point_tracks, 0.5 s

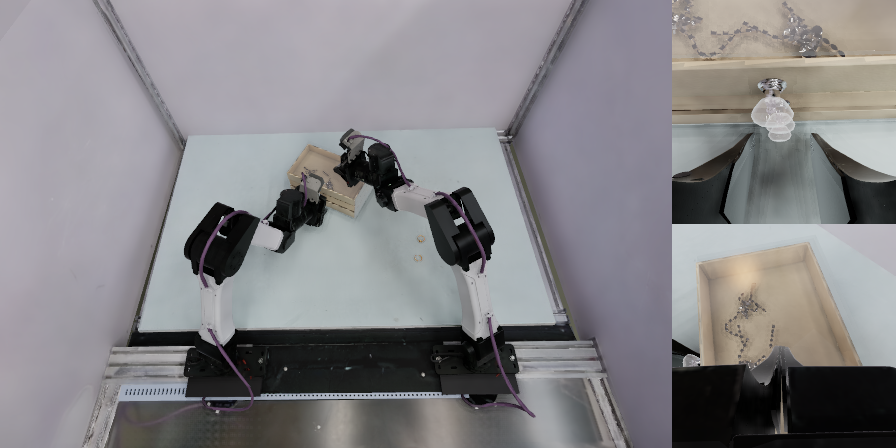R 3 -164 1087, -73 -40 55, 64 -67 38, 0. L -55 -55 1137, 45 -48 75, 88 40 -27, 44. Camera 972, -3 -51 -86
0: (368.8, 181.9, 1.021)
1: (334.7, 170.4, 1.083)
2: (339.1, 166.2, 1.091)
10: (297.4, 224.9, 1.047)
11: (327.3, 210.1, 1.128)
12: (309.3, 202.0, 1.146)

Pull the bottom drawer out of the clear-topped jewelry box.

0: (366.9, 184.1, 1.030)
1: (333.1, 173.0, 1.094)
2: (337.5, 168.8, 1.101)
10: (298.7, 223.3, 1.055)
11: (322.3, 205.8, 1.141)
12: (316.7, 203.2, 1.147)
